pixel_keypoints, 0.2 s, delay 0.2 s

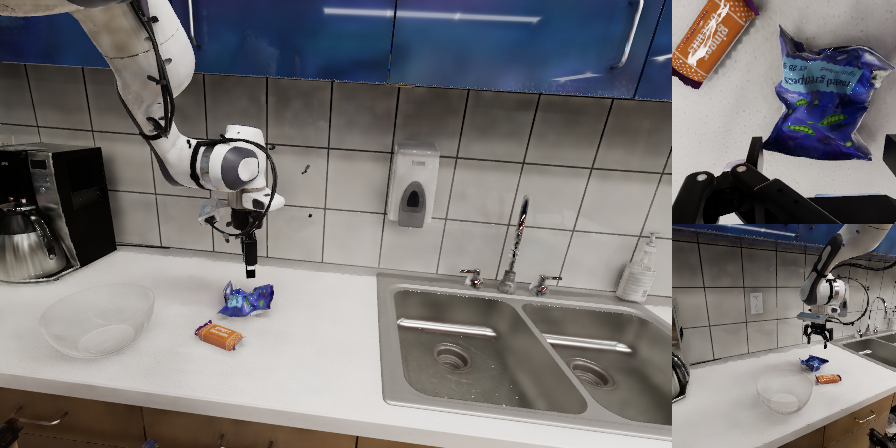R -218 114 821, -6 95 32, -33 -32 89, 87. Camera 499, 6 -95 -31

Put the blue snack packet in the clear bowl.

R415498519418580516415553516
